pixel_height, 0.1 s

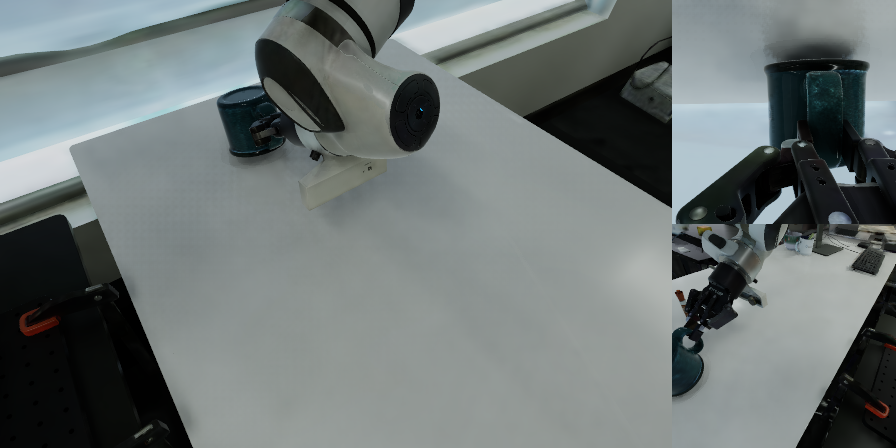R -94 412 578, -50 52 70, -81 1 -59, 25. Camera 506, 1 75 66, 100 -2 0

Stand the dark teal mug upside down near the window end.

R277146059495501498476
